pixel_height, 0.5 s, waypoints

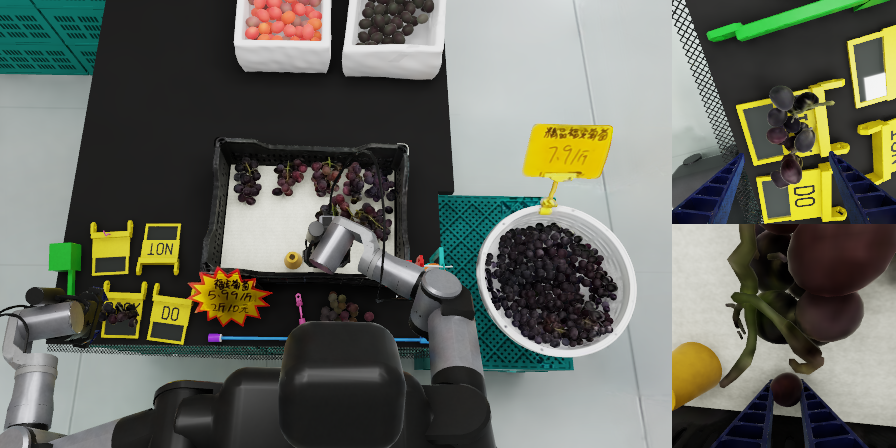R -11 1362 307, -10 98 14, 99 10 1, 24. L -579 1289 151, -10 98 17, 19 -15 97, 78. Camera 1394, 1 96 29, 100 -2 0

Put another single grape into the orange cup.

R325262031500500499493 L101316105500500500501
